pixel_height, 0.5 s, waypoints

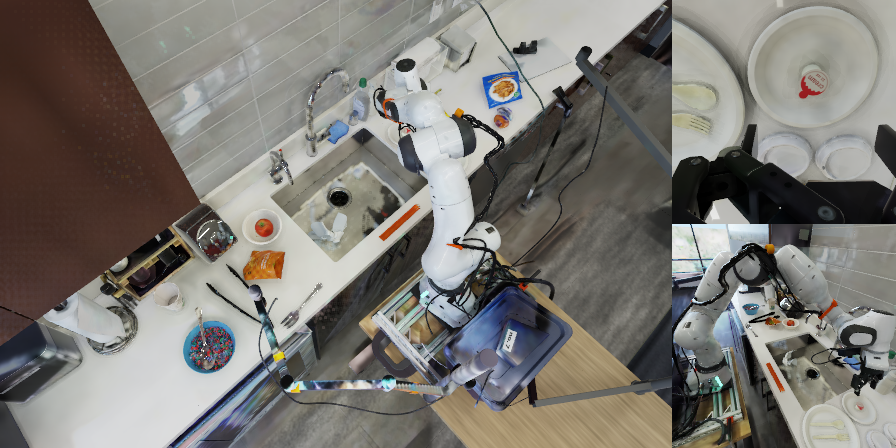R 311 1410 1222, 19 97 15, -62 0 79, 88. Camera 1713, 0 89 46, 100 0 0

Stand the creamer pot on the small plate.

done
